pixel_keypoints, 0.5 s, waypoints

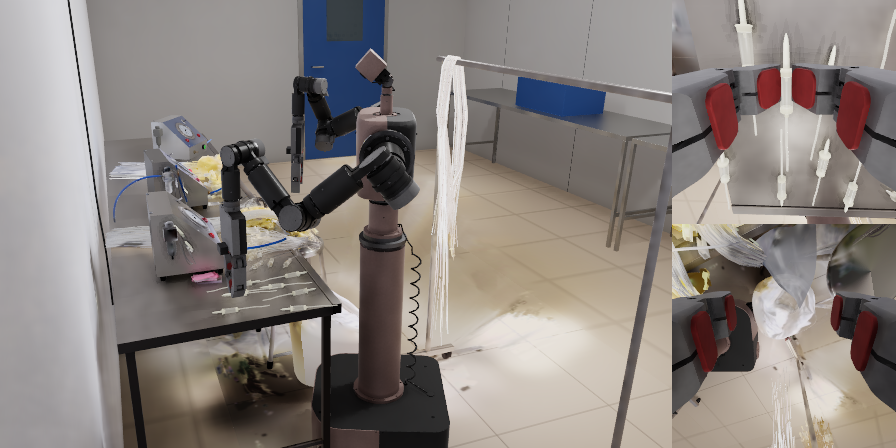R -161 -156 2520, -4 93 36, 7 -35 93, 106. L -293 207 1791, -1 94 34, -36 -32 88, 10. Base. Camera 841, 0 -94 -34

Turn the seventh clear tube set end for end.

R462402500459450502463438498 L399545500401598499402603503 B500500500
